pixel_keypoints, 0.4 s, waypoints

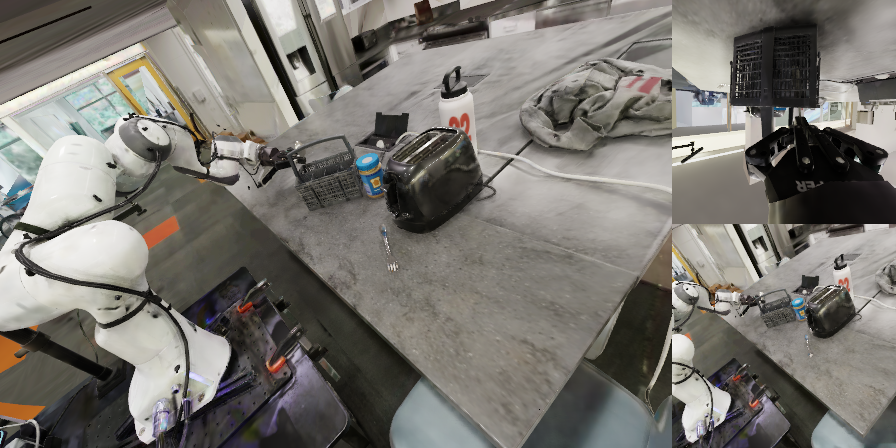R -124 -235 1026, 94 17 -29, 33 -67 67, 6. Camera 532, -37 -72 -59

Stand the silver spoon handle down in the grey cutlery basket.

R439402503464416495471402518
